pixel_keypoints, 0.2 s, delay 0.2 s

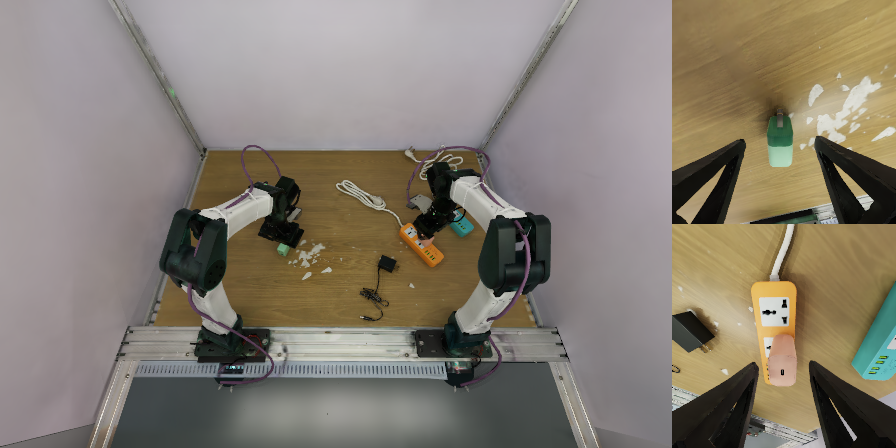R 287 25 876, -2 53 85, 80 -50 32, 51. L -168 56 898, 0 51 86, 93 31 -18, 70. Camera 849, 0 -51 -86

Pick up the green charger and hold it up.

R606474473584516475601497479 L444499520464535517436521518
